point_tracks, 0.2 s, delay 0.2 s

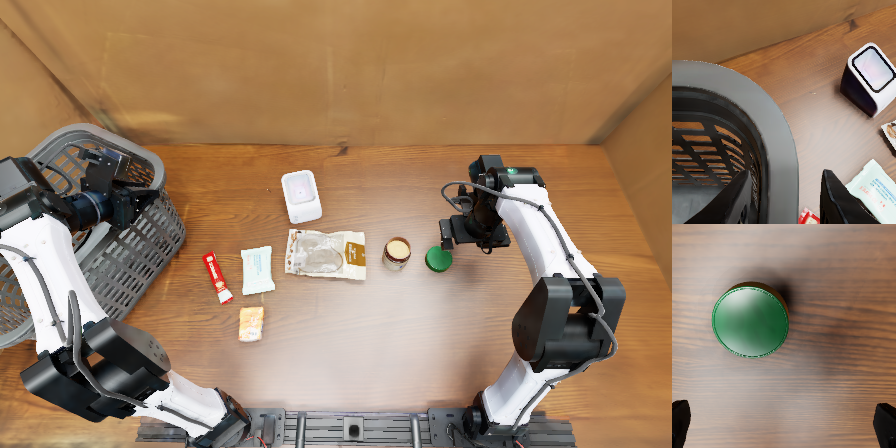R 295 48 807, 0 48 88, 100 -2 1, 92. L -373 -64 683, 39 -36 85, 88 41 -24, 33. Camera 858, -1 -47 -88
0: (482.6, 219.6, 0.702)
1: (439.5, 245.3, 0.807)
2: (487.7, 244.3, 0.808)
10: (83.9, 211.1, 0.582)
11: (155.6, 196.4, 0.677)
12: (135.3, 186.1, 0.690)

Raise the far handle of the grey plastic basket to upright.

0: (482.6, 219.5, 0.702)
1: (439.5, 245.3, 0.807)
2: (487.7, 244.2, 0.808)
10: (85.5, 210.0, 0.583)
11: (157.2, 195.5, 0.678)
12: (136.4, 185.1, 0.691)
